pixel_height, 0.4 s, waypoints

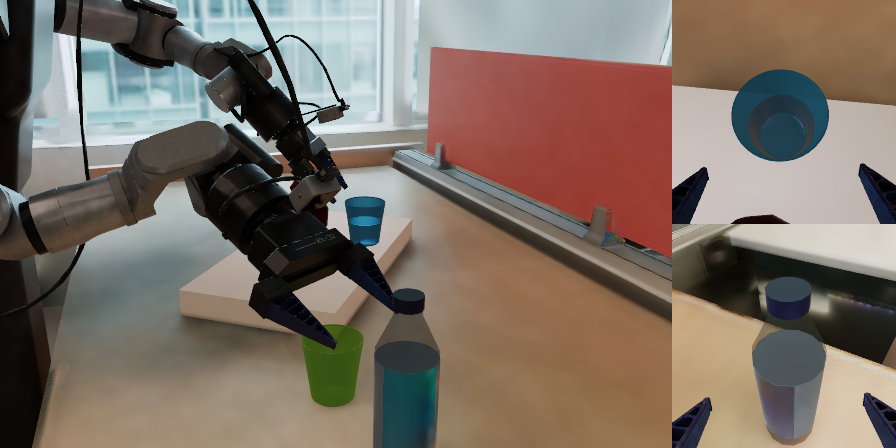R 27 303 612, 69 38 -62, -67 0 -74, 103. L 3 319 1200, 69 71 -15, -21 0 -98, 103. Camera 467, 0 31 95, 100 1 0

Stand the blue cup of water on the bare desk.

R363321164500500500501 L364215101500500500500
